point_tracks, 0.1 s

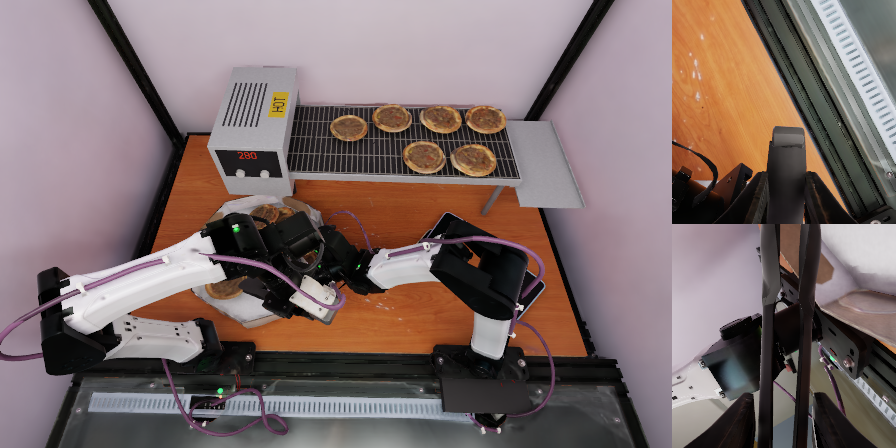R -134 167 756, -87 47 13, 44 65 62, 27. L -47 166 668, 41 65 64, -47 75 -46, 17. Camera 851, -2 -52 -85
0: (322.3, 275.8, 0.741)
1: (268.5, 295.1, 0.742)
2: (280.5, 306.2, 0.771)
10: (279.9, 276.1, 0.591)
11: (306.8, 318.8, 0.659)
12: (316.6, 302.1, 0.676)

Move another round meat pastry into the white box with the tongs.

0: (323.0, 274.8, 0.738)
1: (269.1, 293.1, 0.741)
2: (280.8, 304.1, 0.770)
10: (281.0, 275.2, 0.588)
11: (309.0, 316.5, 0.659)
12: (317.2, 302.3, 0.673)
